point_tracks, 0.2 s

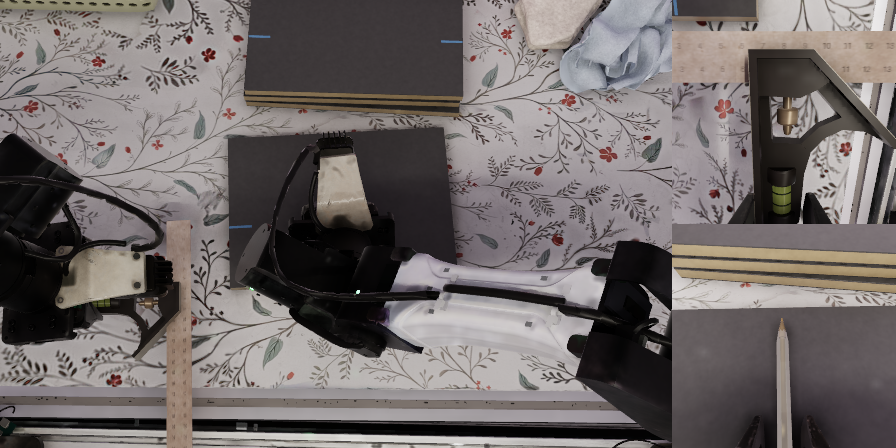R 3 -20 897, -4 -51 86, 100 -5 1, 24. L -235 72 807, 25 26 93, 6 96 -29, 26. Camera 875, -1 -30 -95
0: (343.8, 268.0, 0.794)
1: (318.1, 206.6, 0.897)
2: (359.2, 204.4, 0.897)
10: (15.2, 273.4, 0.695)
11: (90.1, 323.5, 0.800)
12: (91.4, 276.4, 0.813)

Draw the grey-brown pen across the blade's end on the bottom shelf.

0: (343.8, 268.0, 0.794)
1: (319.7, 206.5, 0.897)
2: (357.4, 204.4, 0.897)
10: (15.2, 273.4, 0.695)
11: (90.4, 310.2, 0.804)
12: (91.0, 289.6, 0.809)
